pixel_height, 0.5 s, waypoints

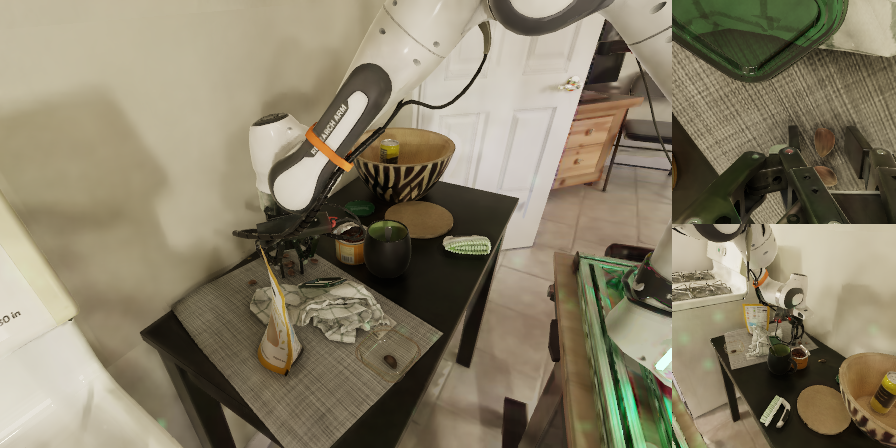R -123 528 643, 0 100 0, -97 0 -26, 39. Camera 542, -2 54 84, 100 4 0

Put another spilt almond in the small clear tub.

R292270015500500500461
